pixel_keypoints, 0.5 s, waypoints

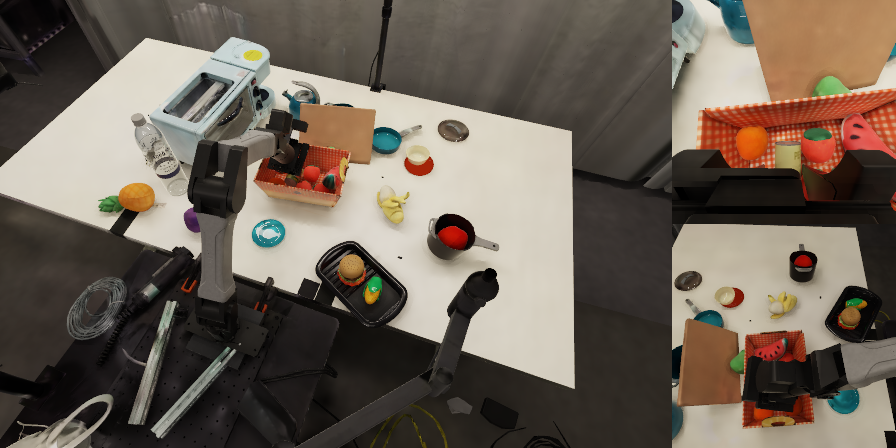R -143 -158 1124, 18 3 98, 94 28 -18, 56. Camera 918, 0 -54 -84

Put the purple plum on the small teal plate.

R442389441439401447466407451
